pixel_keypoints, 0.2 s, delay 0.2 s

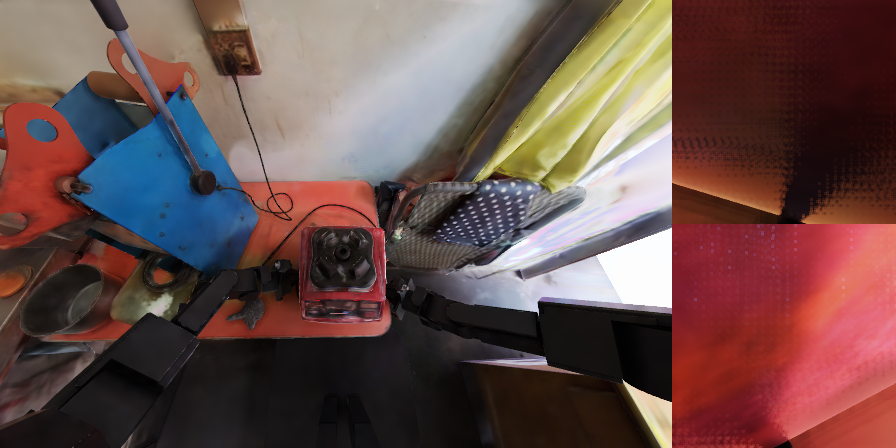R 122 188 631, -75 -17 64, 51 -76 40, 0. L -92 160 649, 86 0 51, 30 80 -51, 0. Base. Camera 1381, 0 -50 -86

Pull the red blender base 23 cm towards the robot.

R579625485536604483539595483 L432593472474589471472580471 B500500499
